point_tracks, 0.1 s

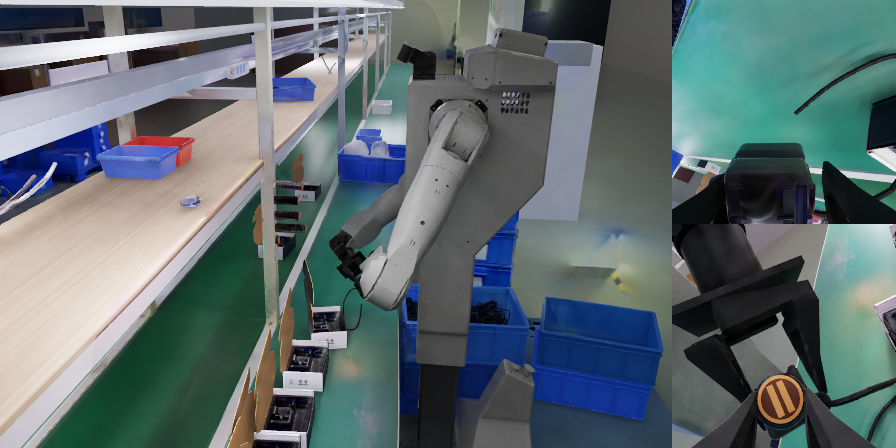R 87 187 2006, 33 50 -80, -79 61 5, 28. L 107 225 1988, -12 51 85, -75 51 -42, 50. Camera 1019, 0 -94 -34
0: (349.3, 259.6, 2.102)
1: (367.3, 274.8, 2.005)
2: (356.0, 283.3, 2.007)
10: (374.1, 275.3, 1.886)
11: (360.2, 296.8, 1.974)
12: (375.4, 285.1, 2.003)

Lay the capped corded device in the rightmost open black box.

0: (349.0, 258.9, 2.104)
1: (369.1, 272.6, 2.007)
2: (354.1, 284.1, 2.010)
10: (374.3, 275.7, 1.886)
11: (364.8, 293.7, 1.982)
12: (371.1, 288.8, 1.994)
